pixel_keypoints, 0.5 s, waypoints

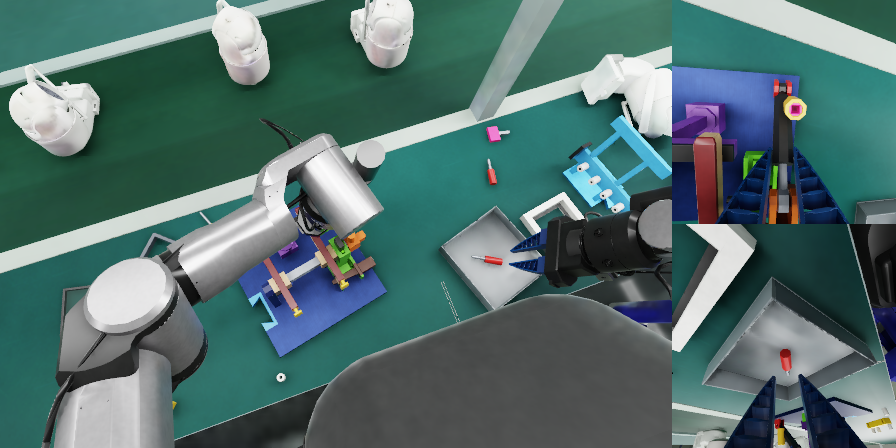R 335 62 849, -49 18 85, -23 92 -32, 22. L -7 -13 838, -4 11 99, 80 -59 10, 20. Camera 878, 0 -33 -94

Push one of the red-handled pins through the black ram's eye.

R715540550661535544659571542 L499475500501485499491494501
